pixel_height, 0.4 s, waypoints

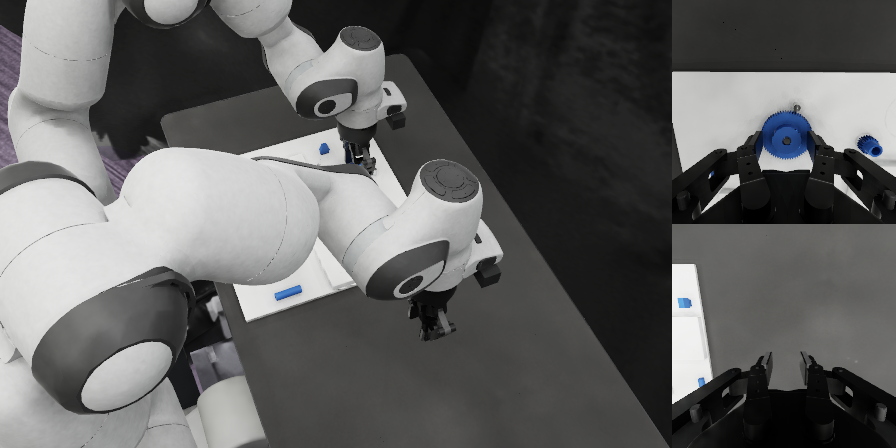R 126 953 525, 0 100 0, 36 0 -93, 32. L 37 1105 961, -1 100 1, 36 1 -93, 50. Camera 1140, 0 80 59, 100 0 0

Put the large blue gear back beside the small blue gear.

R422320187500500500499 L356166039499500499501
